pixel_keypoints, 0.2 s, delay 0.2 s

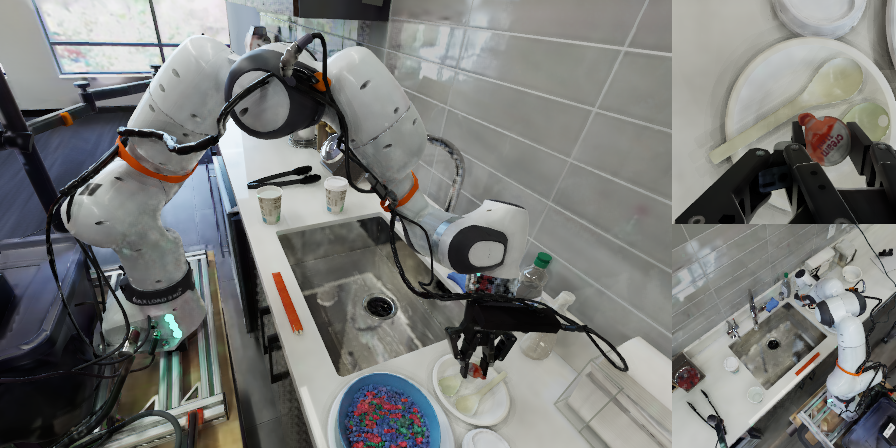R 278 298 668, -8 97 21, -100 -7 -6, 36. Camera 657, 5 -83 -56

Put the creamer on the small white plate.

R650647508654729504629727506
